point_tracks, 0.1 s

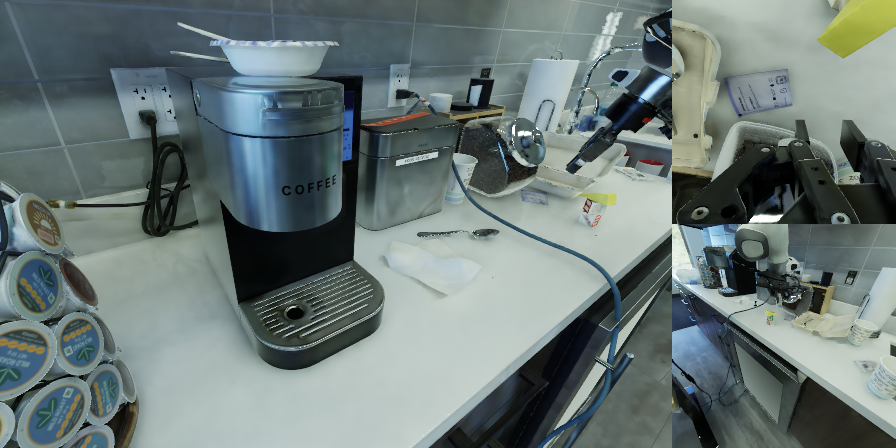R 562 -137 768, -38 67 64, -58 37 -73, 32. Camera 367, 1 -87 -49
0: (621.0, 121.7, 0.691)
1: (574.1, 163.5, 0.787)
2: (573.1, 168.7, 0.749)

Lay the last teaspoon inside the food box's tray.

0: (615.8, 120.4, 0.673)
1: (565.7, 162.4, 0.768)
2: (566.5, 168.2, 0.728)
